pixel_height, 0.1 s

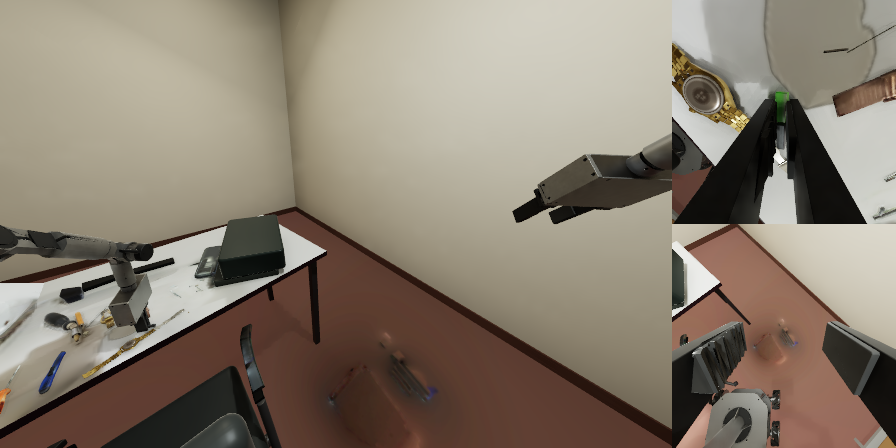R 441 187 426, -3 76 65, 100 4 1, 72. L -653 632 501, -10 99 -4, -37 0 93, 8. Base. Camera 648, 0 44 90, 100 0 0

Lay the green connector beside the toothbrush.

R540215461500500500499 L142326021499500500492 B500500500
